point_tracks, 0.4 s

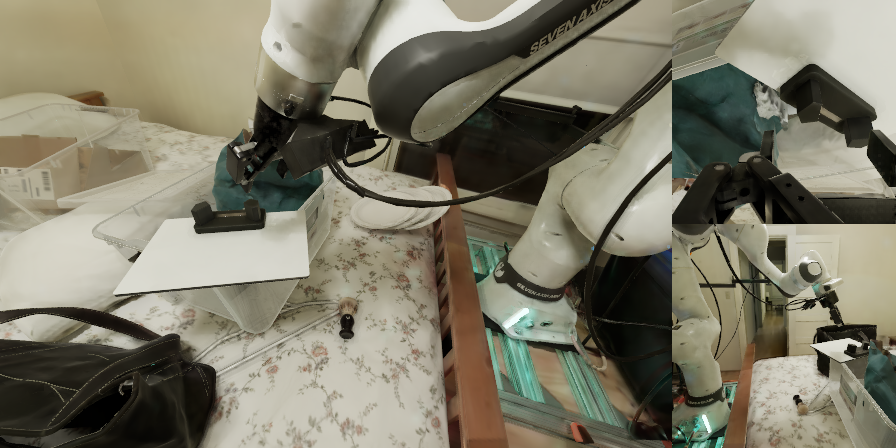R -126 -78 437, -42 46 78, -66 44 -61, 70. Camera 608, 8 -77 -64
0: (280.9, 126.7, 0.343)
1: (284.4, 171.3, 0.464)
2: (240.9, 188.4, 0.409)

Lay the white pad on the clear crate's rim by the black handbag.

0: (281.2, 126.2, 0.343)
1: (284.4, 170.9, 0.464)
2: (241.4, 187.7, 0.410)
